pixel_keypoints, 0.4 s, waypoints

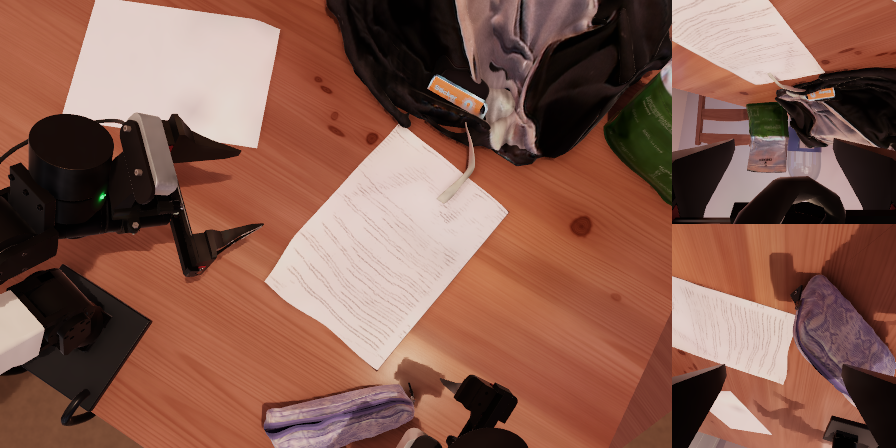R 98 211 573, -22 -21 95, -50 86 7, 88. L -105 -37 590, 81 -12 57, -32 -91 26, 88. Camera 752, 1 -23 -97

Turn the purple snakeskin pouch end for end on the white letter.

R576860504550727525542869496
